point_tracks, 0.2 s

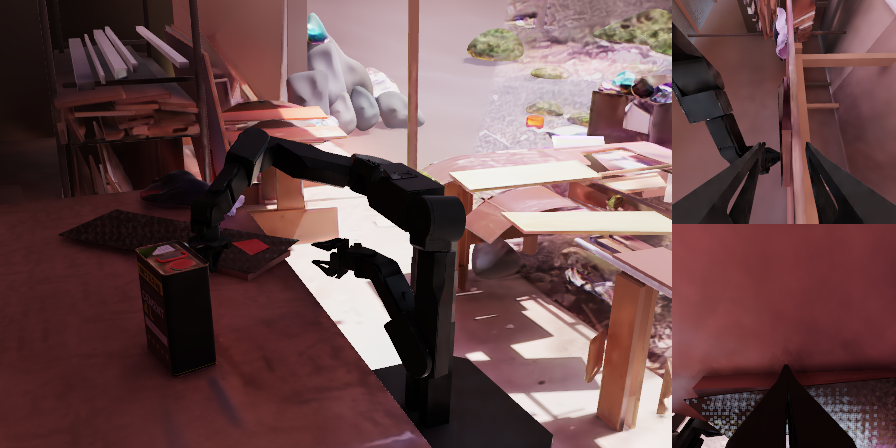R -332 121 1974, 4 92 38, -84 -18 51, 0. L -58 84 2091, -89 -16 42, 0 94 35, 50. Base. Camera 808, 0 -94 -34
0: (208.4, 227.9, 1.928)
1: (215.8, 269.6, 1.969)
2: (210.2, 268.1, 1.979)
10: (353.8, 260.9, 2.041)
11: (315.9, 264.5, 2.103)
12: (315.7, 242.0, 2.079)
base: (0.000, 0.000, 0.000)

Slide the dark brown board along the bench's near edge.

0: (208.4, 227.9, 1.928)
1: (215.8, 269.7, 1.968)
2: (210.2, 268.1, 1.978)
10: (353.7, 261.0, 2.041)
11: (315.9, 264.6, 2.103)
12: (315.7, 242.1, 2.079)
